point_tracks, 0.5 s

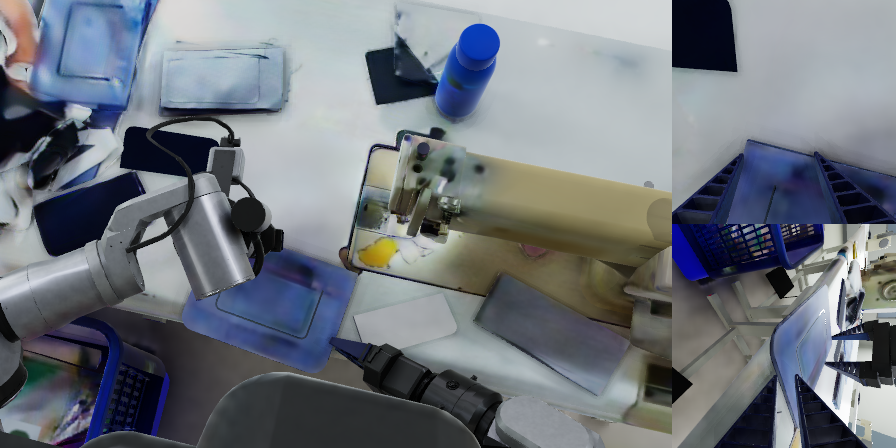R 3 163 1107, -77 -26 58, -39 -53 -75, 19. L -135 18 1143, 1 -2 100, 100 6 -1, 70. Camera 1134, 0 -22 -98
0: (412.8, 380.3, 1.037)
1: (343.9, 353.2, 1.122)
2: (332.4, 340.9, 1.092)
10: (224.4, 240.5, 1.023)
11: (269.8, 238.8, 1.143)
12: (204.2, 235.1, 1.144)

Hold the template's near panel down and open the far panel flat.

0: (410.4, 377.9, 1.035)
1: (341.8, 350.8, 1.120)
2: (329.8, 338.1, 1.090)
10: (224.1, 240.2, 1.023)
11: (269.6, 238.5, 1.143)
12: (203.9, 234.9, 1.144)
